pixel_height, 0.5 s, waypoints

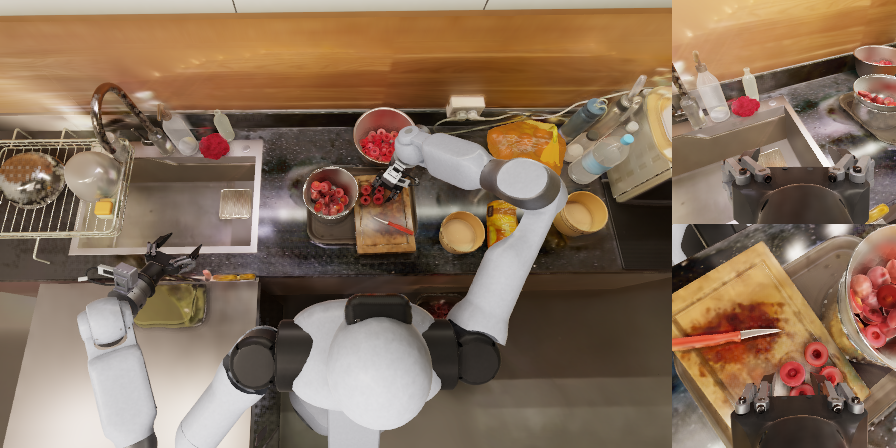R 149 1180 480, -22 97 -12, -83 -12 54, 46. L -407 990 278, 27 58 77, 94 2 -35, 90. Camera 1235, 0 95 31, 100 0 0

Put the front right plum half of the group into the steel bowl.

R378200046500500500489
